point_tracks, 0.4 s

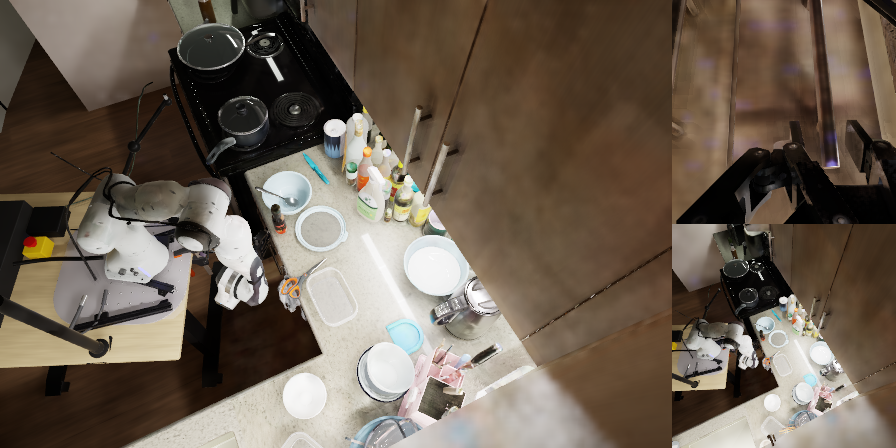R -265 26 1711, 40 -79 47, 5 -49 -87, 38. Camera 1432, 0 -47 -88
0: (254.5, 255.2, 1.655)
1: (269.9, 234.0, 1.737)
2: (268.7, 226.9, 1.686)

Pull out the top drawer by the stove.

0: (254.5, 254.9, 1.652)
1: (269.6, 231.4, 1.717)
2: (269.2, 228.9, 1.700)
